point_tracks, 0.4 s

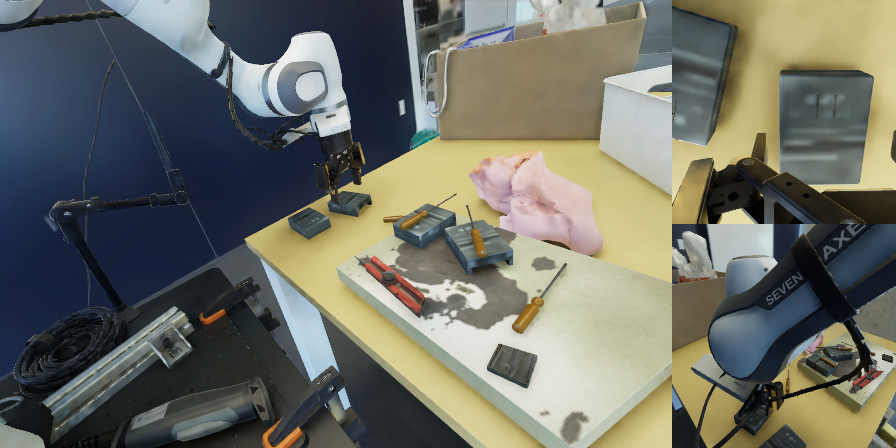R 28 -75 798, 22 83 51, 60 -52 61, 87. Camera 377, -22 -84 -49
0: (336.9, 146.5, 0.737)
1: (334.4, 204.0, 0.765)
2: (359.6, 183.5, 0.830)

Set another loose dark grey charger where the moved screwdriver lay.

0: (335.9, 146.4, 0.737)
1: (333.5, 204.0, 0.764)
2: (359.5, 183.9, 0.828)
